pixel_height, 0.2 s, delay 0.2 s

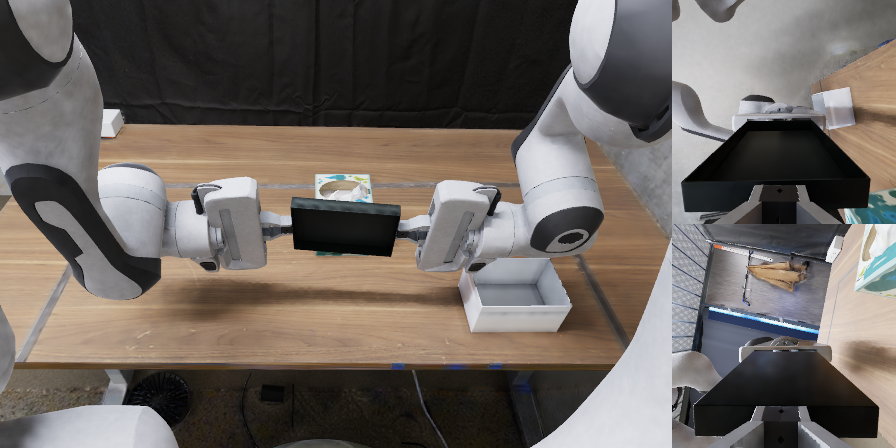R 117 504 512, -100 0 -2, 0 98 18, 0. L -66 507 519, 100 0 8, -2 98 19, 0. Camera 715, 2 69 72, 100 -3 0

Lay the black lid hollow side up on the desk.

R315229214425500498500 L217229213424505495500
